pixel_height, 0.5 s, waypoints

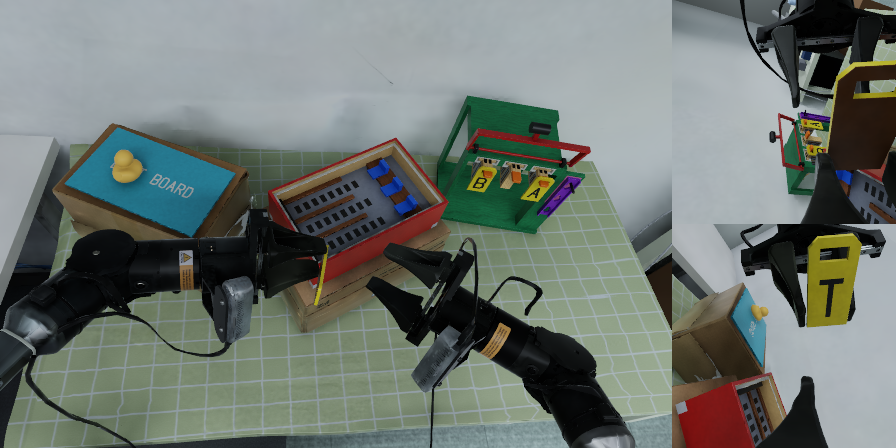R 106 502 235, -85 0 53, 23 -90 37, 51. L 16 496 244, 97 17 18, -11 96 -27, 33. Camera 849, 8 86 51, 100 -9 0

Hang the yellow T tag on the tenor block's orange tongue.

R374289355511490491501 L314257355501500500493
